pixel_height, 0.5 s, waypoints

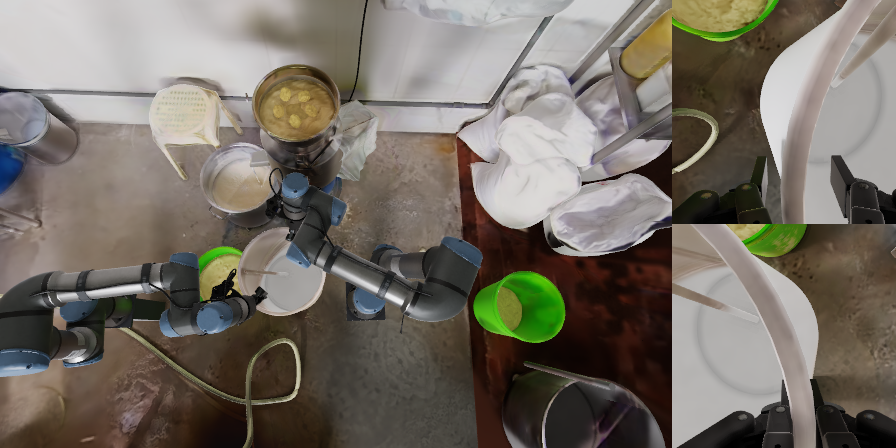R -134 1198 311, -8 97 -23, 32 25 91, 12. L -252 1197 78, 16 97 19, 61 -25 75, 46. Camera 1772, 1 96 28, 100 -1 0

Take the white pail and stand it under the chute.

R297236574500500500488 L238306681500500500499
